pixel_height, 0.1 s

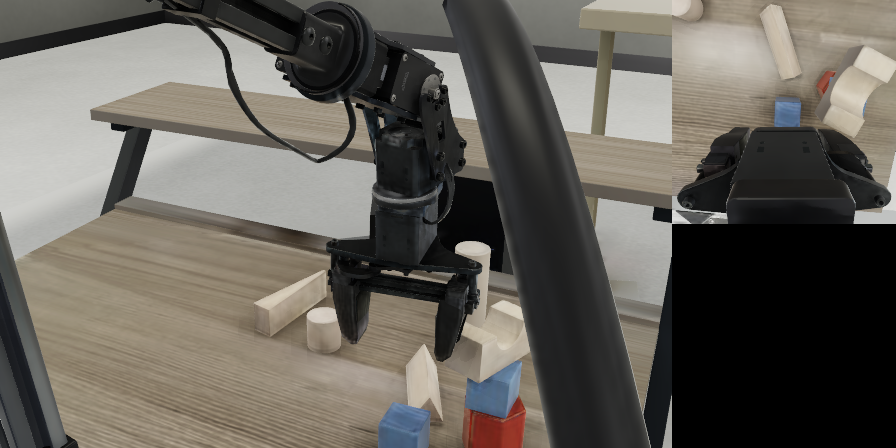R 42 276 480, 2 100 4, 93 -1 -36, 52. Camera 378, 0 39 92, 100 0 0

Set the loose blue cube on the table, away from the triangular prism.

R402339094498504502500
